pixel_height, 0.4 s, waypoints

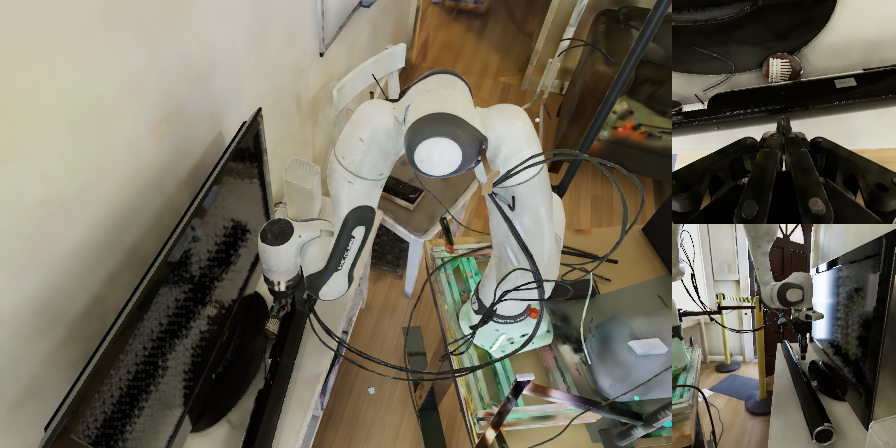R -133 1064 555, -4 100 3, 35 -1 94, 0. Camera 1223, 0 79 62, 100 0 0

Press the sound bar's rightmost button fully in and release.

R280322105499484502499
